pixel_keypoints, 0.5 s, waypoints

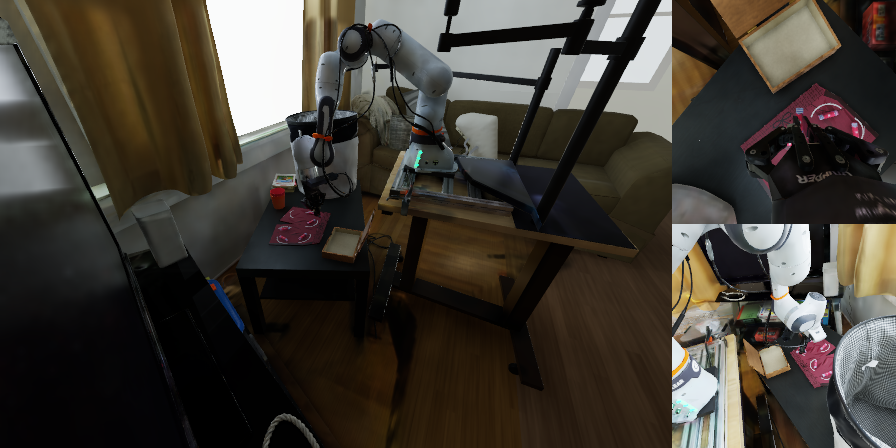R -90 -51 1236, 19 92 34, -77 36 -53, 13. Camera 744, 0 -83 -55

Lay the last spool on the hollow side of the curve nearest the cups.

R457436610462469597458471606
